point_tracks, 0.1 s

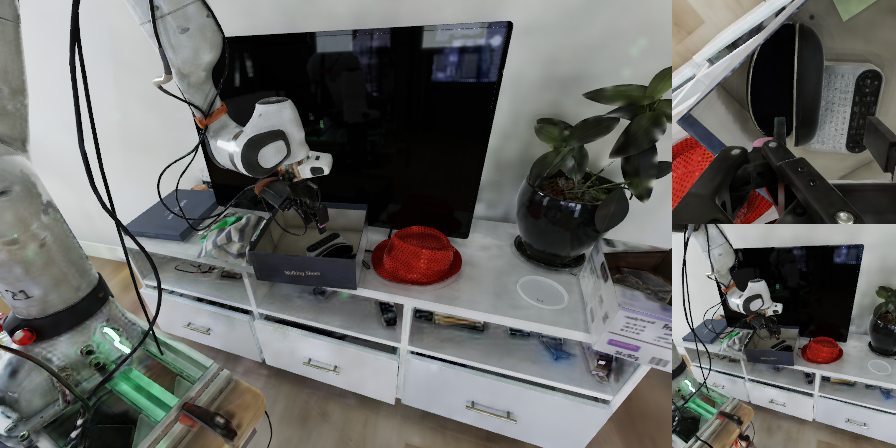R -56 5 857, 20 76 62, -61 -39 69, 59. Camera 637, -6 -84 -54
0: (303.7, 189.4, 0.783)
1: (323.9, 231.6, 0.829)
2: (307.5, 220.1, 0.884)

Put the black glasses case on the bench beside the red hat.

0: (312.5, 196.8, 0.803)
1: (332.1, 237.2, 0.850)
2: (315.6, 225.6, 0.905)
